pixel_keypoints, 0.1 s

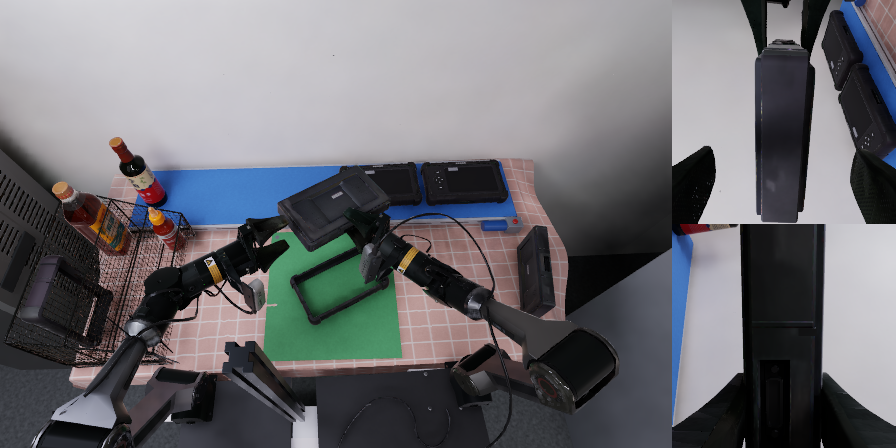R 27 -7 801, -77 -55 32, 9 -58 -81, 35. L -106 21 765, 81 -43 40, -9 58 81, 75. Camera 965, -2 -51 -86

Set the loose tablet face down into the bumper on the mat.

R561546500513500483514491518 L397551510452529512452486507
